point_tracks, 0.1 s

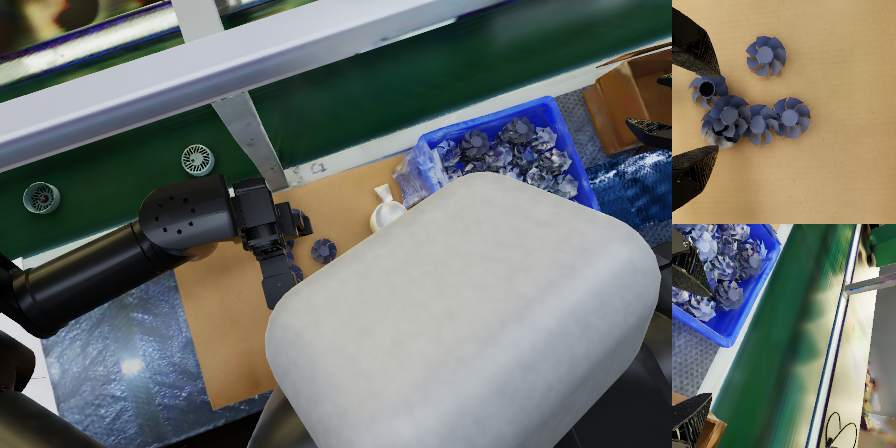R 511 -211 690, -62 -42 66, 65 -74 14, 92. L -106 28 787, -1 18 98, -97 26 -5, 68. Camera 847, 0 -15 -99
0: (726.2, 116.6, 0.610)
1: (618.8, 122.8, 0.682)
2: (655.4, 76.3, 0.698)
10: (271.8, 227.9, 0.668)
11: (258.9, 244.2, 0.784)
12: (303.1, 232.5, 0.789)

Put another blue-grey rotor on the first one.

10: (268.7, 227.4, 0.670)
11: (256.2, 243.7, 0.785)
12: (300.3, 232.3, 0.790)
